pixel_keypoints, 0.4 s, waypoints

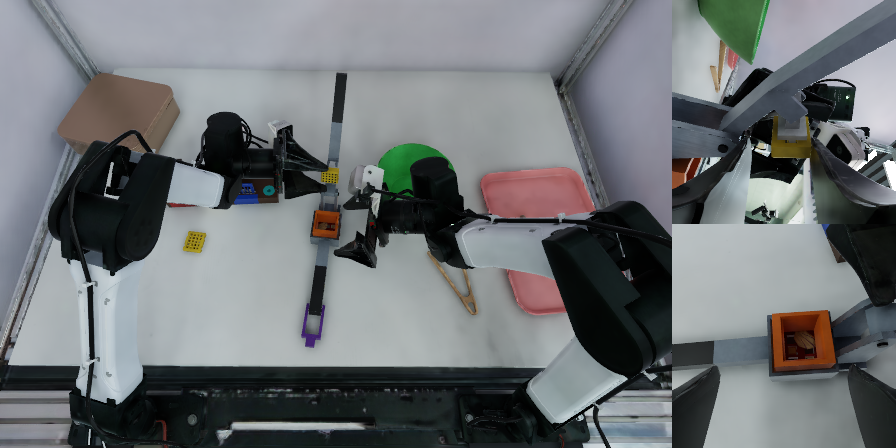R 14 4 719, -93 0 36, 17 -88 44, 89. L -28 -90 726, 99 -1 12, 8 -71 -70, 42. Camera 715, 2 -44 -90

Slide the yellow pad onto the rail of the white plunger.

R577504467506533485517471477 L414424478481405476479444481
